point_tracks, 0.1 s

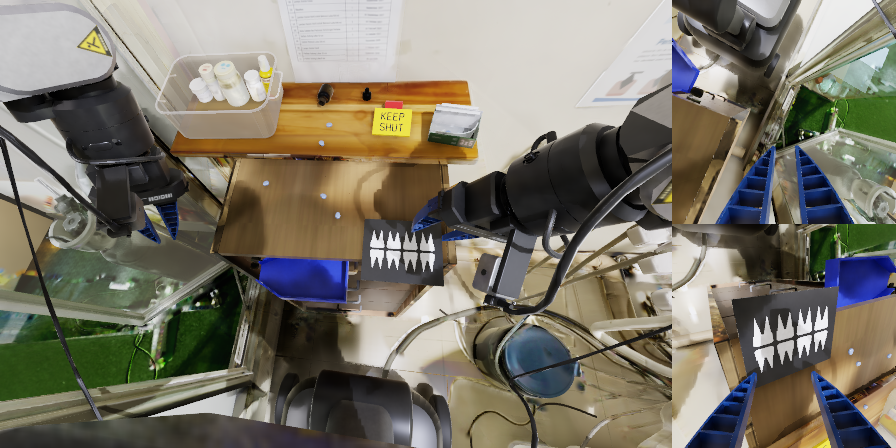R 152 9 445, -35 26 90, -92 -25 -29, 55. L -287 15 474, -1 75 66, -92 25 -30, 19. Camera 444, -9 -40 -91
0: (499.8, 204.9, 0.337)
1: (452.5, 235.5, 0.456)
2: (413.0, 223.6, 0.434)
10: (130.1, 170.3, 0.395)
11: (151.0, 236.1, 0.468)
12: (176.9, 229.9, 0.480)

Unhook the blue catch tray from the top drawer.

0: (530.2, 226.7, 0.335)
1: (463.3, 249.8, 0.452)
2: (429.3, 234.6, 0.421)
10: (130.0, 170.3, 0.395)
11: (150.7, 236.1, 0.468)
12: (177.0, 229.9, 0.480)
